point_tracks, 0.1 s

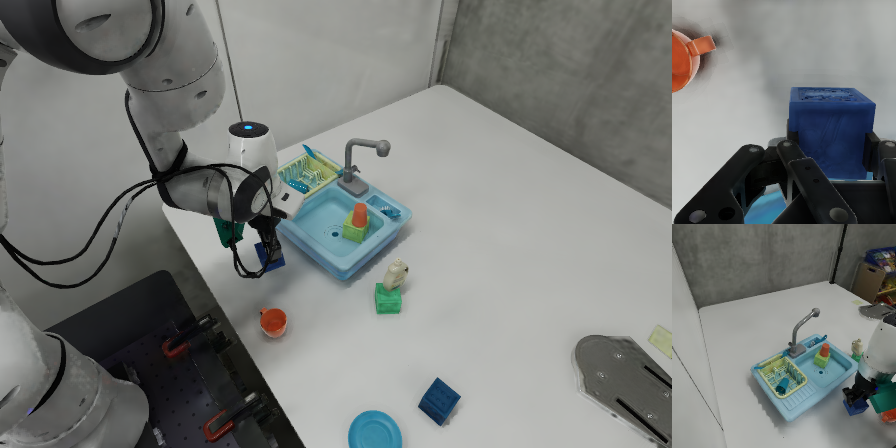R -156 66 918, -2 68 74, -41 -68 61, 46. Camera 828, 0 -67 -75
0: (264.0, 217.0, 0.829)
1: (274.2, 262.3, 0.898)
2: (265.7, 242.3, 0.938)

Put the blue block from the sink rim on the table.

0: (267.4, 224.3, 0.855)
1: (275.5, 261.2, 0.937)
2: (272.0, 253.5, 0.952)
